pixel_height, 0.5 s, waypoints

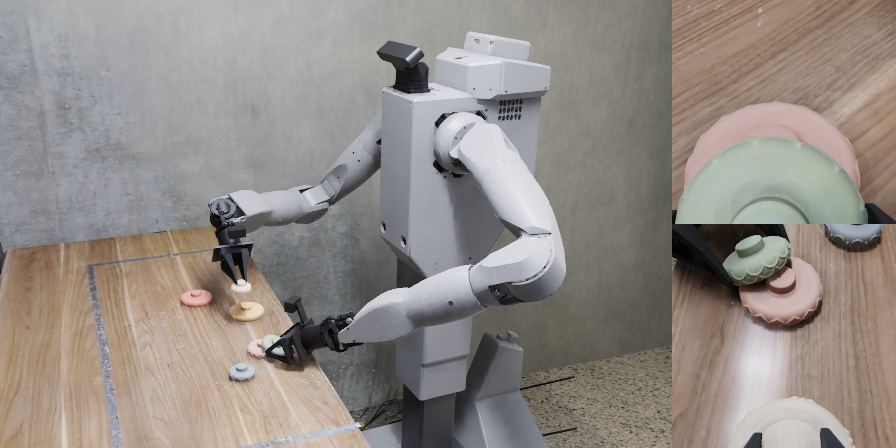R -243 782 1730, 30 58 -76, -93 0 -38, 21. L -141 879 1565, -84 40 37, 41 3 91, 66. Base. Camera 903, 0 34 94, 100 0 0

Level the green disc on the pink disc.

R240280121500501500495 L280343032498501493495 B499500500
